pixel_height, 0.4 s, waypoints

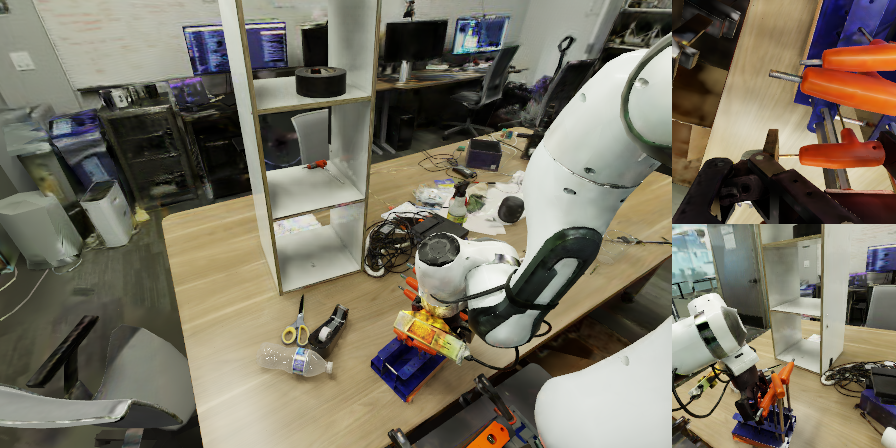R 263 680 488, 26 95 19, -77 8 63, 70. Camera 832, 0 59 81, 100 0 0

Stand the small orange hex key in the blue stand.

R443336135500503501485
